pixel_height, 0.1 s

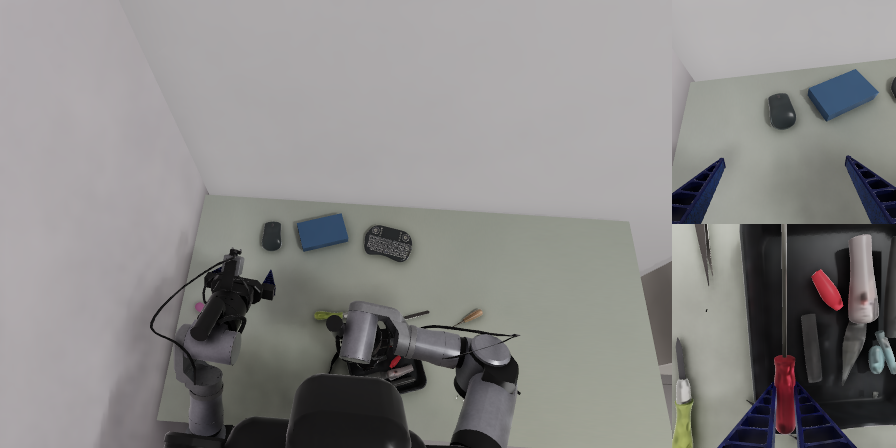R 89 1282 201, 17 99 4, 20 1 -98, 16. L -206 1136 379, 16 58 80, 98 -1 -20, 103. Camera 1336, 1 91 40, 100 -1 0

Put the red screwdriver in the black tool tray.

R365352035499500500484
